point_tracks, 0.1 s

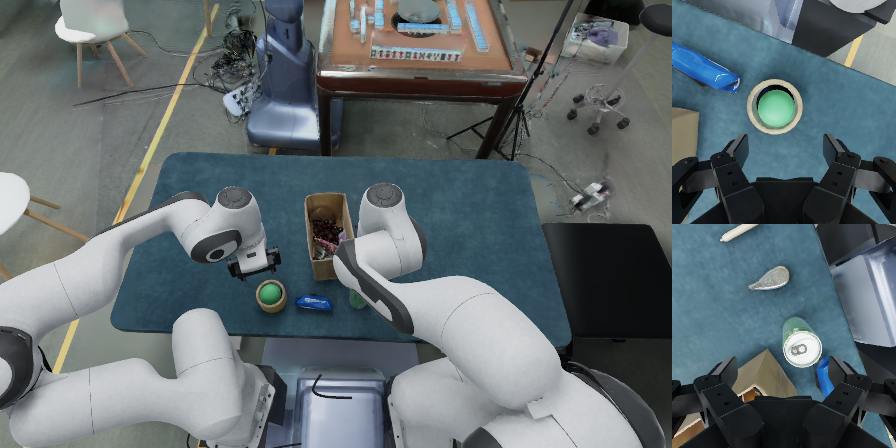R 93 111 992, 0 51 86, -44 77 -46, 85. L -218 139 1044, -2 60 80, -94 25 -21, 70. Camera 1136, 0 -51 -86
0: (374.7, 244.7, 0.889)
1: (378.5, 249.8, 1.016)
2: (362.7, 282.0, 0.968)
10: (251.2, 250.4, 0.947)
11: (242.4, 277.9, 1.034)
12: (274.1, 268.9, 1.053)

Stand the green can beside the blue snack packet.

done
